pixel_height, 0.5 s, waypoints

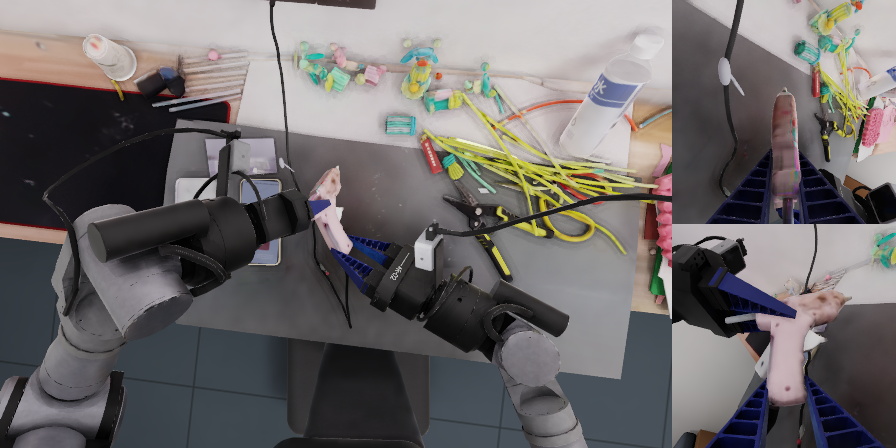R -17 583 -31, -84 17 51, 47 70 54, 35. L -51 563 31, 58 76 30, 74 -64 19, 23. Camera 699, -5 100 0, 100 5 0

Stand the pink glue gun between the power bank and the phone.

R342245116500500500512 L320204136500500500477
